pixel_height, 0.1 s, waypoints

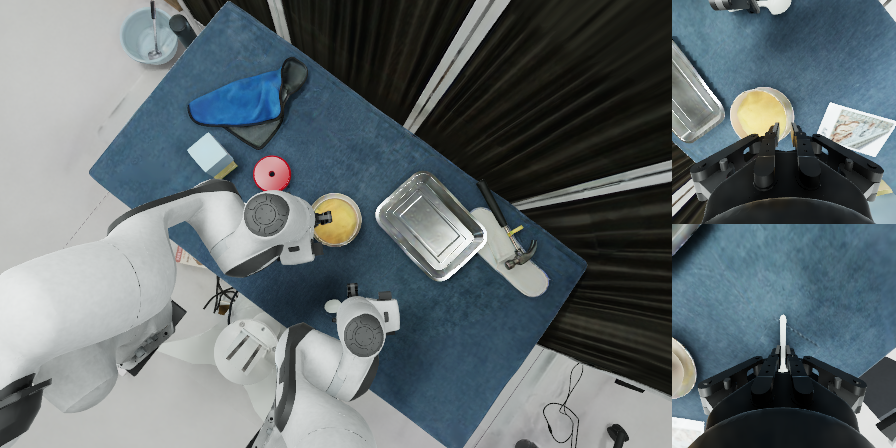R 58 1010 -153, 0 100 1, 9 1 -100, 7. L -47 940 52, 16 99 2, -98 16 -15, 19. Camera 1035, 2 100 5, 100 -2 0

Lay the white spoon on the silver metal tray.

R354310078498499501493 L310222095500500500501
